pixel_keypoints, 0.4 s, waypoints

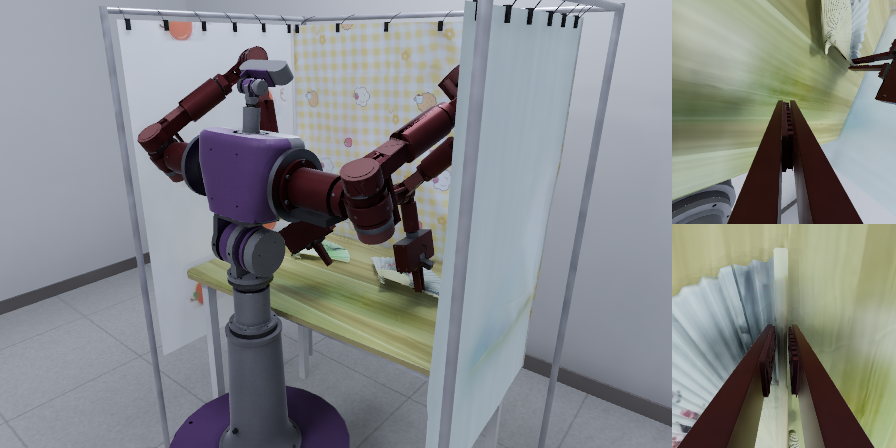R 252 190 1505, 16 96 22, -59 27 -76, 10. L -25 113 1532, 55 83 8, 76 -46 -46, 0. Camera 741, 0 -94 -34

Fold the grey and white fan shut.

R598541503605593506605597508 L470507501
